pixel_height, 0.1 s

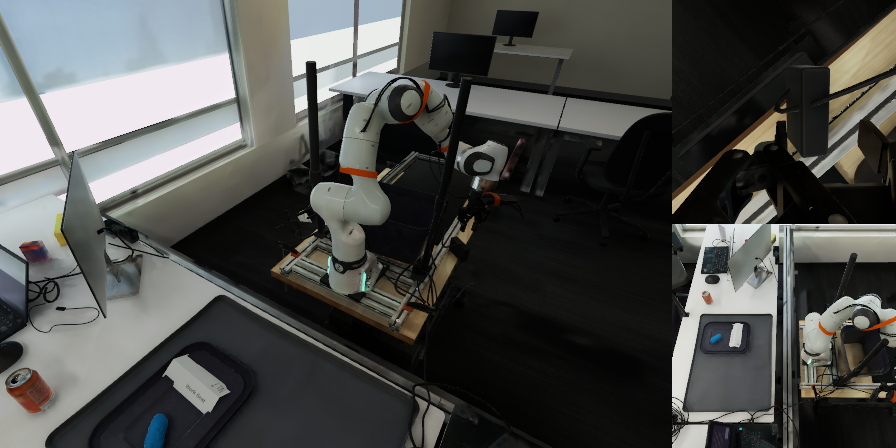R 525 832 1140, -16 97 -20, -92 -22 -32, 55. Camera 951, 0 58 82, 100 0 0

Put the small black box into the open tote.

R467229119501499500501
